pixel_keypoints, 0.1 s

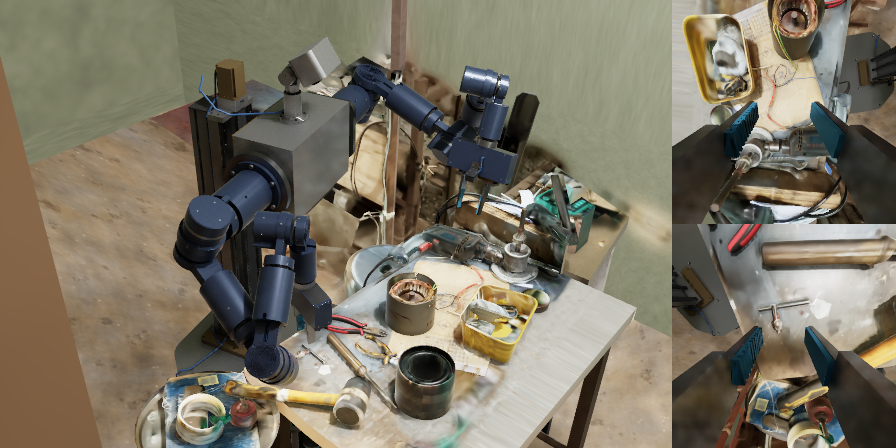R -69 250 1769, 0 78 63, 54 53 -66, 40. L 337 -45 1936, -21 93 30, -80 -34 50, 51. Base. Head 5 58. Camera 1295, 0 -83 -56

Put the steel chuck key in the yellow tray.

R468607502464652501475674503 L645406500621468499644479501 B500500500
